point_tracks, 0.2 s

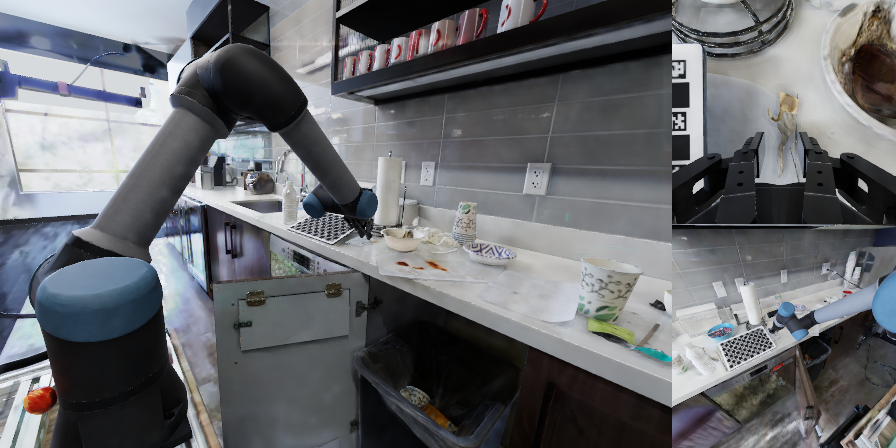R 107 37 1017, 40 73 55, 66 18 -73, 29. Camera 294, 3 -98 -22
0: (352.9, 209.4, 0.951)
1: (360.0, 232.6, 1.035)
2: (369.6, 235.3, 1.000)

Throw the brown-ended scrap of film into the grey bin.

0: (354.4, 212.6, 0.956)
1: (361.5, 235.4, 1.039)
2: (371.1, 238.2, 1.004)
